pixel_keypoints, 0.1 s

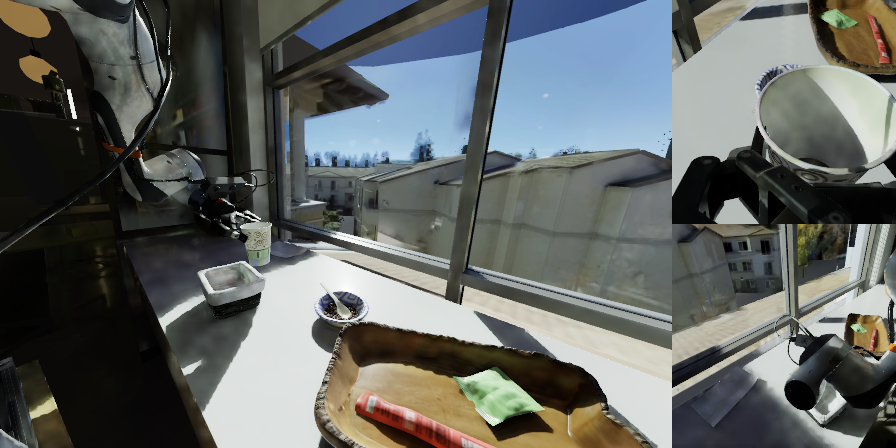R -234 35 630, 84 52 -15, -30 22 -93, 83. Camera 388, 2 -97 -22

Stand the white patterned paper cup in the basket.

R367495502409520495382535496
